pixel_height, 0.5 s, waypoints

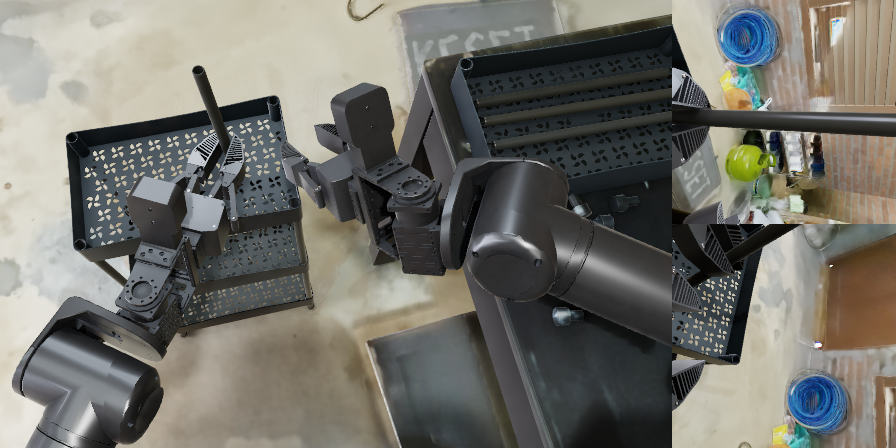R -37 696 366, -52 55 66, 83 12 55, 40. L -136 710 370, 25 23 94, 97 0 -26, 12. Camera 1467, 0 94 35, 100 0 0

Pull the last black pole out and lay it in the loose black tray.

R253137842536480513501 L229141767503500500488
